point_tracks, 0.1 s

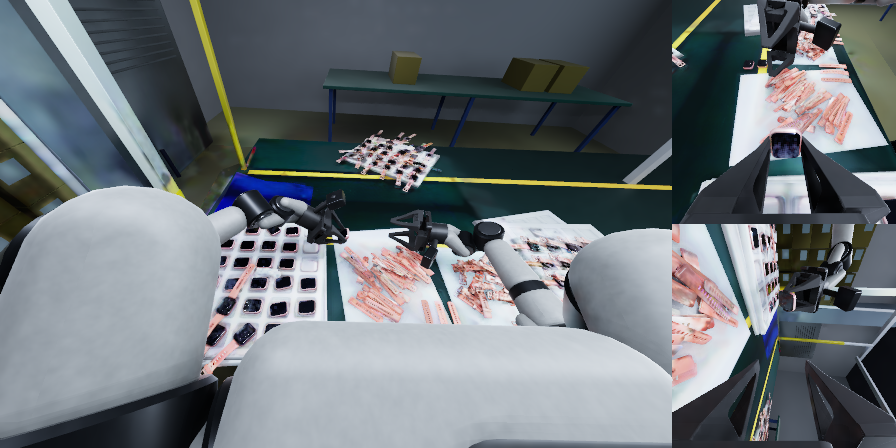R 164 13 609, -97 -11 22, -8 -71 -70, 56. L 17 31 590, 79 43 44, 2 71 -71, 36. Base. Camera 567, 4 -70 -71
0: (439.0, 233.6, 0.582)
1: (392.3, 237.5, 0.635)
2: (395.2, 218.8, 0.582)
10: (305.0, 215.9, 0.536)
11: (342.4, 243.0, 0.570)
12: (341.7, 228.0, 0.609)
base: (0.000, 0.000, 0.000)

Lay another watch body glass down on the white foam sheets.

0: (434.8, 234.5, 0.581)
1: (388.0, 237.1, 0.631)
2: (392.0, 218.1, 0.576)
10: (306.1, 216.5, 0.543)
11: (344.9, 240.2, 0.575)
12: (344.2, 228.2, 0.607)
